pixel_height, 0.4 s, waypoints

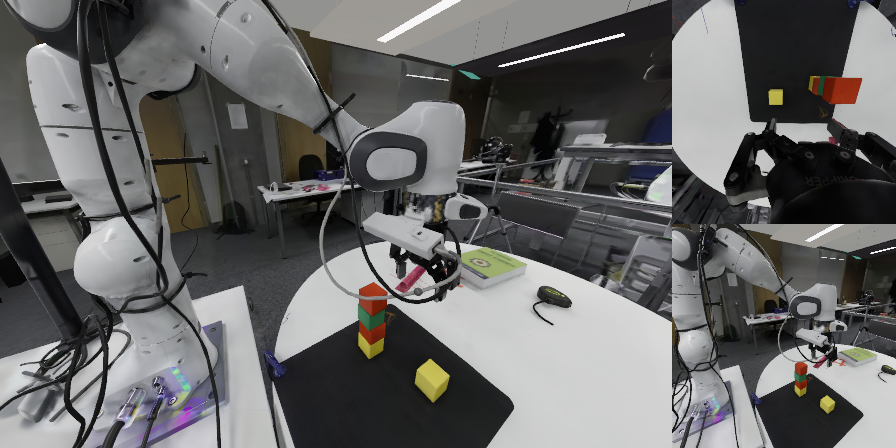R 165 297 368, 3 100 1, -54 1 84, 87. Camera 540, -1 37 93, 100 3 0

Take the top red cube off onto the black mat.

R380280238499501503501
